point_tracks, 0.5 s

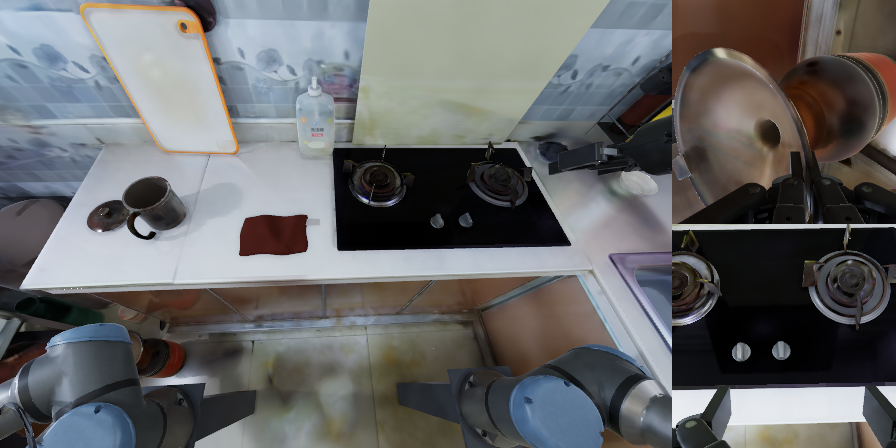R 433 -98 469, -5 4 100, 100 0 5, 87. L -784 541 919, -18 -10 98, 14 98 13, 4. Camera 697, 4 -52 -85
0: (659.5, 147.8, 0.349)
1: (545.5, 169.6, 0.466)
2: (601.8, 170.3, 0.471)
10: (91.5, 401.7, 0.802)
11: (117.4, 378.6, 0.921)
12: (115.7, 372.5, 0.918)

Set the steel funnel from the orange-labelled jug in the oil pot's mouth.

10: (74.8, 403.9, 0.752)
11: (105.0, 378.3, 0.871)
12: (103.3, 372.8, 0.868)
